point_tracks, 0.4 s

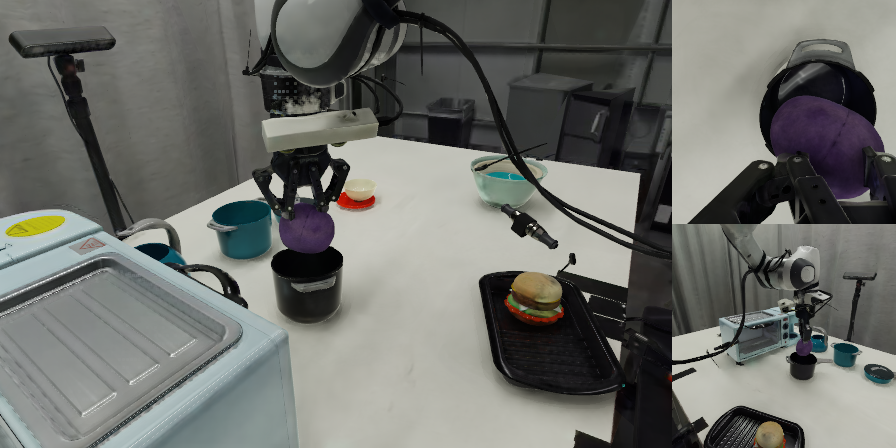R -45 -1 658, 3 89 45, -95 16 -25, 35. Camera 445, -3 -89 -45
0: (299.9, 144.4, 0.604)
1: (323.4, 220.1, 0.665)
2: (287.3, 226.2, 0.651)

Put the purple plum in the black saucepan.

0: (300.7, 175.5, 0.626)
1: (320.9, 246.4, 0.686)
2: (291.4, 251.9, 0.674)
